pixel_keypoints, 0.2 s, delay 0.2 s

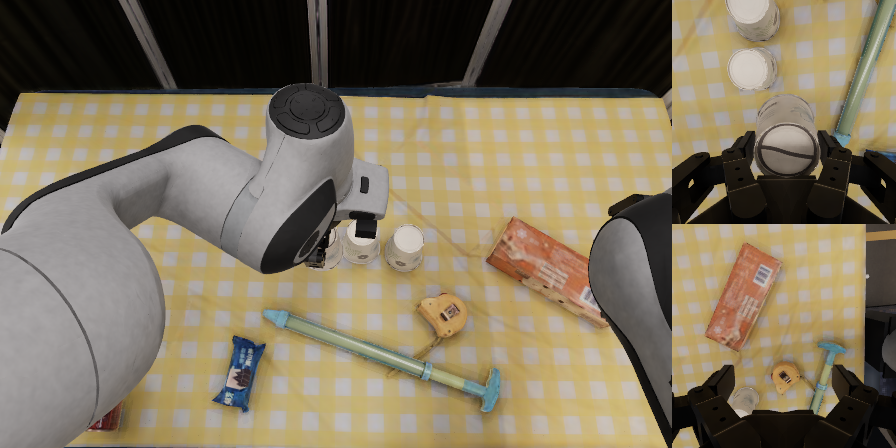R 331 66 594, 0 37 93, -11 92 -37, 85. L -24 18 743, 1 37 93, -10 92 -37, 56. Camera 872, 0 -37 -93

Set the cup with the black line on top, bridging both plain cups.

L518450502513538501518465503
